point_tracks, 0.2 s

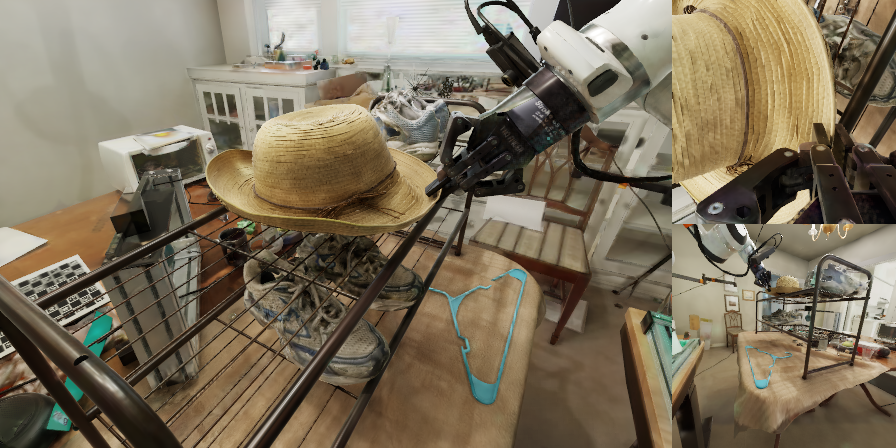R 136 -44 433, -65 56 52, 73 64 23, 7. Camera 550, -2 -86 -52
0: (522.8, 126.5, 0.371)
1: (431.0, 184.0, 0.430)
2: (444.4, 197.4, 0.436)

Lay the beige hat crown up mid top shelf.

0: (530.7, 124.0, 0.387)
1: (442.8, 182.3, 0.445)
2: (452.4, 192.0, 0.449)
